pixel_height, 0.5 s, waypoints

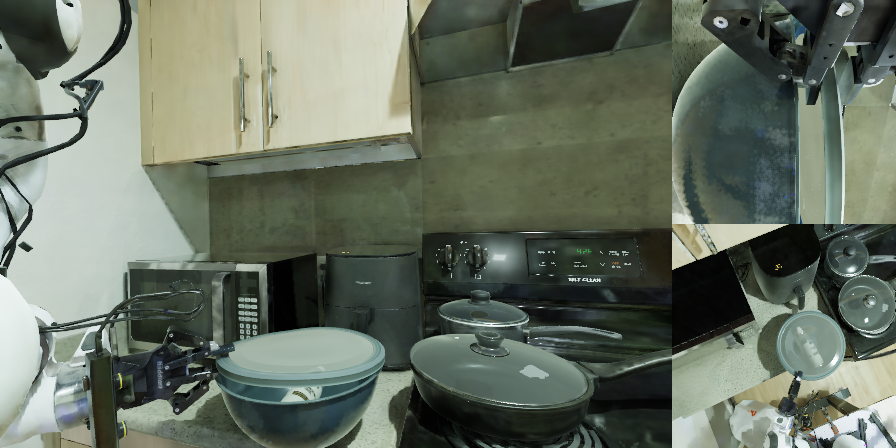R -187 209 548, 90 -5 44, -4 -100 -4, 23. Camera 359, 0 -2 100, 100 3 0

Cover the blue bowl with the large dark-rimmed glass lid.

R224361146496501503501
